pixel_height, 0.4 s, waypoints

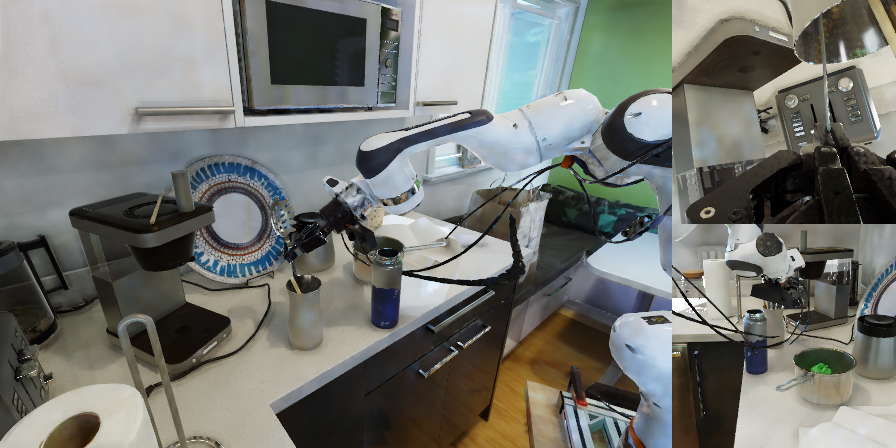R -107 331 664, -76 54 -37, 29 -22 -93, 5. Camera 550, 0 36 93, 100 1 0

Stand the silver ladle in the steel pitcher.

R290254221501501498495
